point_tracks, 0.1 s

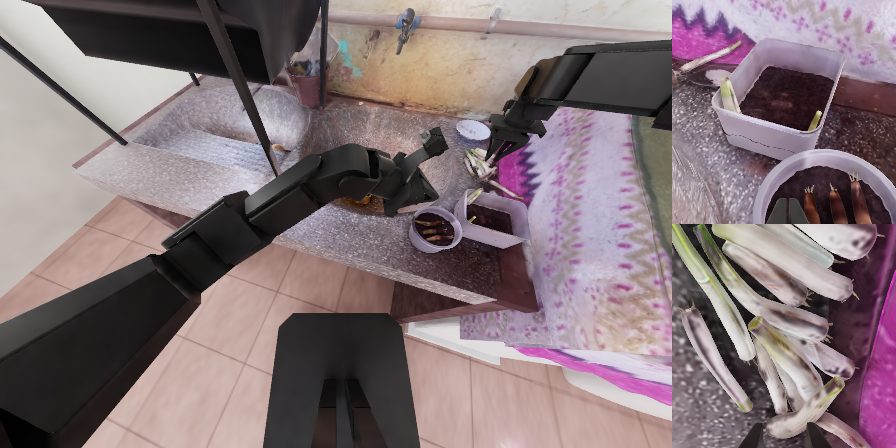R 418 -179 502, 3 60 80, 93 27 -24, 18. L 182 -52 358, 93 20 32, -2 87 -50, 1. Base. Camera 398, 0 -50 -87
0: (528.1, 107.9, 0.406)
1: (484.6, 155.6, 0.507)
2: (500.6, 158.3, 0.498)
10: (377.8, 178.9, 0.319)
11: (433.0, 201.1, 0.352)
12: (430.4, 192.2, 0.363)
base: (0.000, 0.000, 0.000)

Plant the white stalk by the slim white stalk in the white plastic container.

0: (532.7, 107.8, 0.403)
1: (487.1, 155.4, 0.505)
2: (503.6, 158.8, 0.495)
10: (377.9, 178.8, 0.319)
11: (433.0, 201.1, 0.352)
12: (430.5, 192.3, 0.363)
